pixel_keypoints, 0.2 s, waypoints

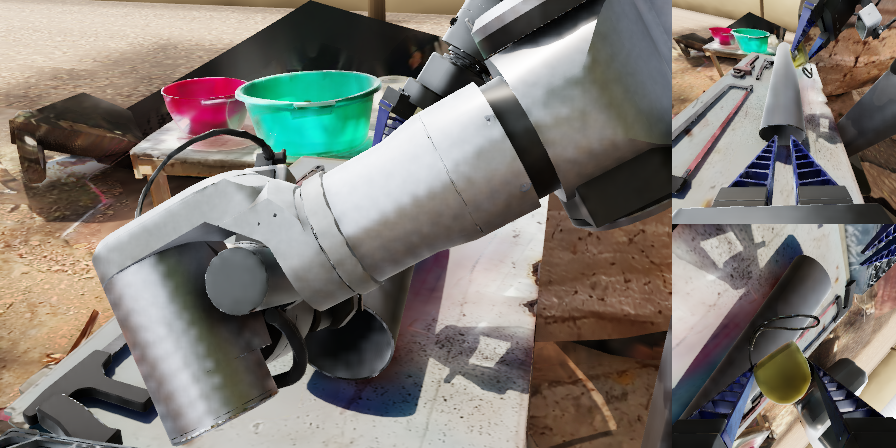R 78 -64 848, -48 86 21, -73 -26 -63, 79. L -17 66 658, 26 -1 97, 96 -8 -26, 21. Camera 472, 0 -91 -41

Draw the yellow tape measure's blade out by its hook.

R620290534595429509561406548 L441625500505600499461603501
